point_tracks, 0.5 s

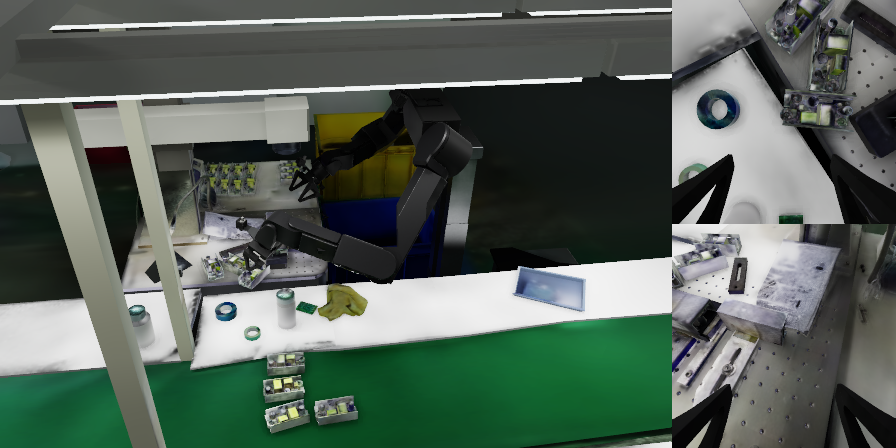R -141 -109 2122, -73 68 3, -45 -51 73, 80. L -237 109 1768, -41 64 65, 42 -50 75, 77. Camera 1210, 0 -83 -56
0: (321.1, 170.6, 2.118)
1: (302.3, 200.2, 2.085)
2: (291.2, 187.1, 2.158)
10: (270.1, 235.3, 1.689)
11: (264.9, 251.7, 1.804)
12: (247.9, 269.5, 1.731)

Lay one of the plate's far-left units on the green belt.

0: (321.1, 170.7, 2.118)
1: (302.4, 200.3, 2.085)
2: (291.2, 187.1, 2.158)
10: (251.2, 229.1, 1.793)
11: (251.8, 245.0, 1.910)
12: (231.8, 260.6, 1.842)
